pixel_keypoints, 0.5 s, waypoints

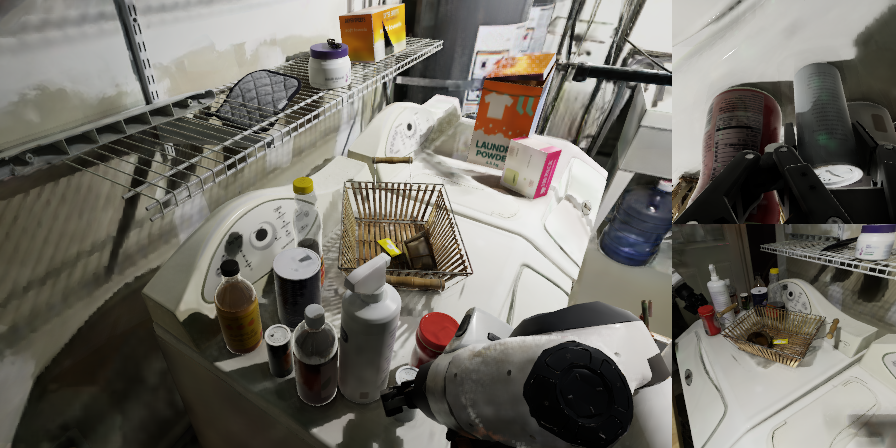R 108 246 578, -17 37 91, -95 19 -26, 41. Camera 593, 0 -81 -59

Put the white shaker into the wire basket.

R636684354596692375583700390
